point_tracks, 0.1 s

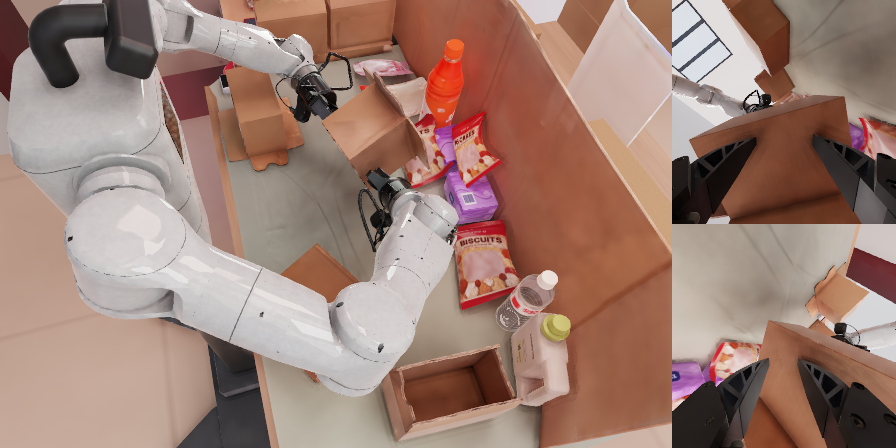R 109 -106 1022, -22 -43 88, -75 -50 -43, 38. L 21 -217 1064, 52 78 -33, 46 6 88, 83. Camera 993, 0 -51 -86
0: (402.8, 196.8, 0.917)
1: (393.2, 183.6, 1.035)
2: (375.1, 169.8, 1.010)
10: (318.8, 96.0, 1.104)
11: (354.4, 136.6, 1.109)
12: (334.7, 125.8, 1.019)

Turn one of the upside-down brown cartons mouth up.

0: (399.6, 194.0, 0.920)
1: (390.0, 180.6, 1.038)
2: (371.1, 166.7, 1.011)
10: (320.2, 97.0, 1.101)
11: (355.7, 137.7, 1.105)
12: (335.2, 127.4, 1.016)
